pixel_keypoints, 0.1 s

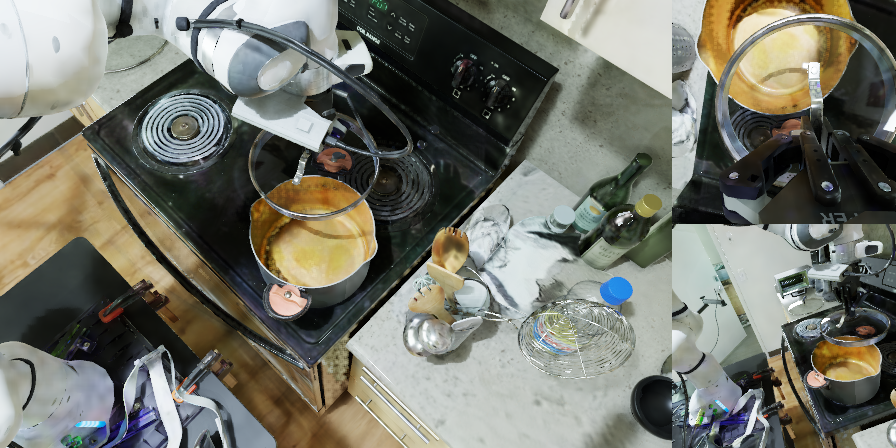R -40 -127 843, 0 48 88, -88 -41 23, 13. Camera 936, 1 -45 -89

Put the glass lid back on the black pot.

R461342456472416466460410461
